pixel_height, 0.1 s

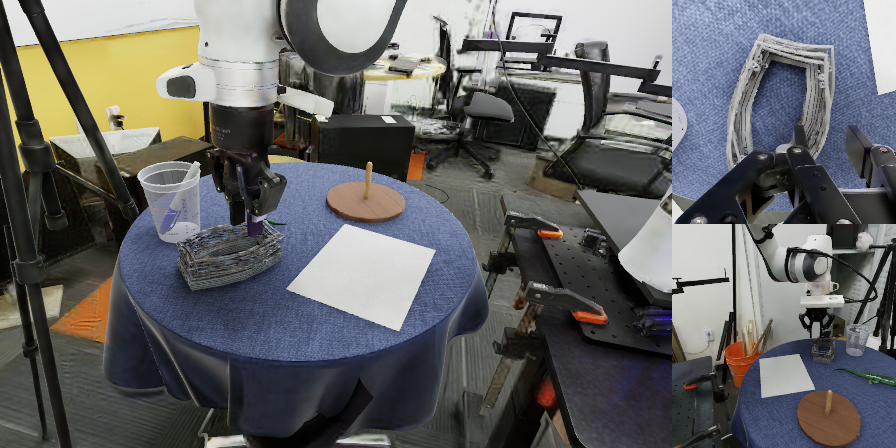R -108 289 473, -2 100 0, 74 2 -67, 35. Camera 378, 3 52 86, 100 -6 0

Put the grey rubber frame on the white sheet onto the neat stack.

R264172165500499497541
